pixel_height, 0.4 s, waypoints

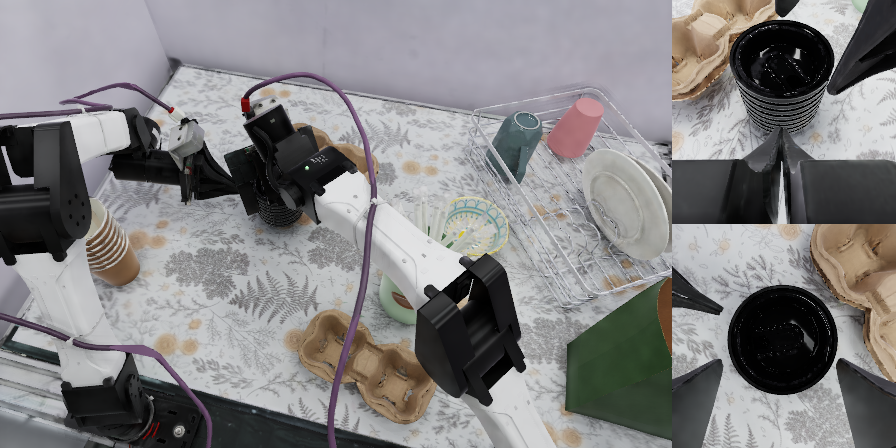R -102 637 468, -33 68 65, 89 0 45, 91. L -181 664 484, 98 22 4, 4 -2 -100, 0. Camera 750, 0 85 52, 100 0 0

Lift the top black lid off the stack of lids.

R278187103499501499501 L242181100504502500500
